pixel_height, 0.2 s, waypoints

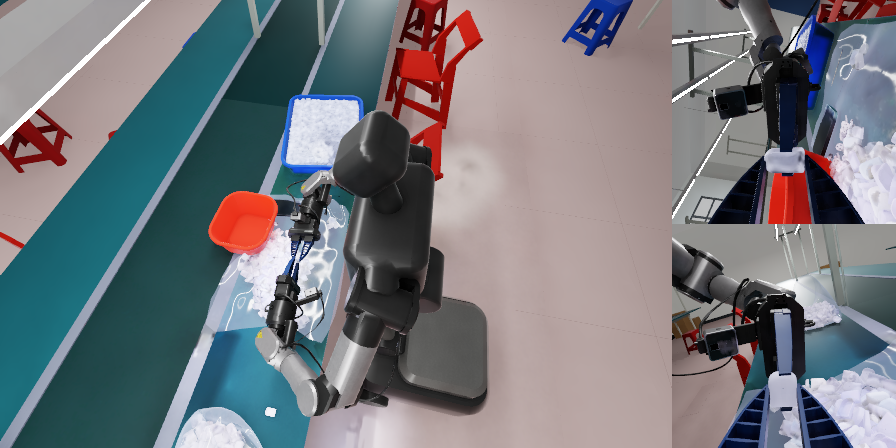R -136 1061 541, -20 0 -98, -95 26 19, 21. L -147 1058 522, 15 2 99, 25 97 -5, 30. Camera 1203, 0 84 54, 100 0 0

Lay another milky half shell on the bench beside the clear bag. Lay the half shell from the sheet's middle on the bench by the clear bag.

R298258141500500500496 L294262147500500500495
